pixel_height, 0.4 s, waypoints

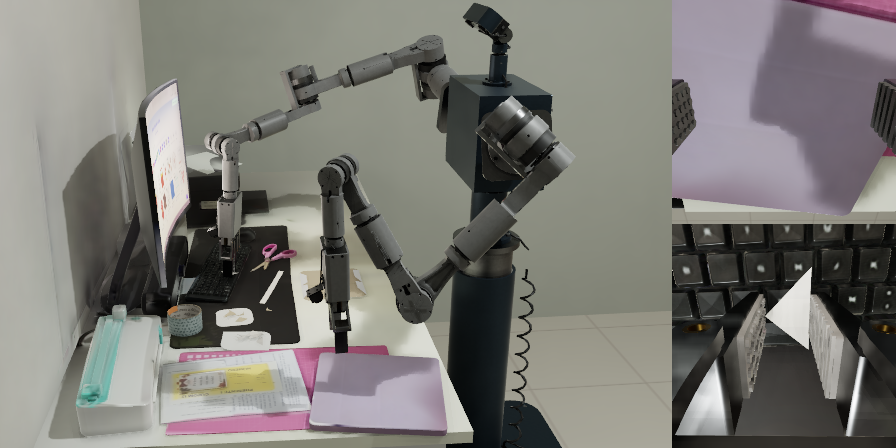R -276 816 1896, -5 100 0, 10 0 99, 23. L 5 728 1348, 4 100 1, -12 0 99, 81. Camera 851, 0 34 94, 100 0 0

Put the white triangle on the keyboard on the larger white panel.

R229256070500501500501
